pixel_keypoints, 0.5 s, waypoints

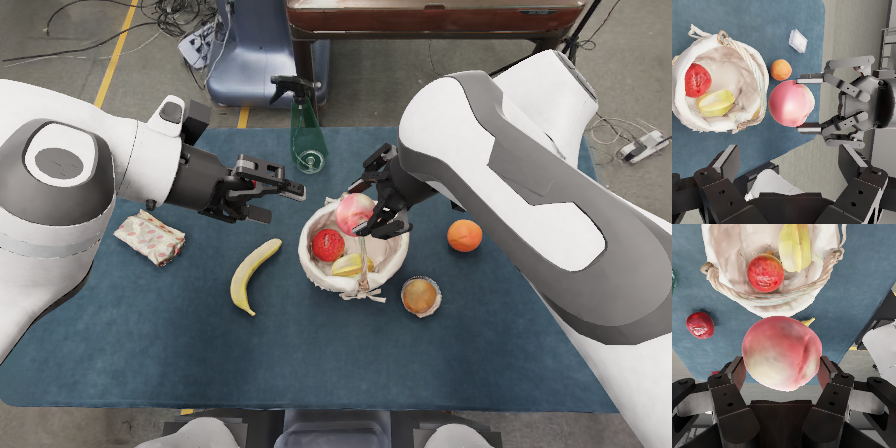R 37 -24 596, -59 36 73, 8 92 -39, 63. L -76 -26 534, 78 23 58, 62 -33 -71, 85. Camera 852, -3 -39 -92

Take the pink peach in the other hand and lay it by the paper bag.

R570443478508468456509505481 L365436511467450511430491510
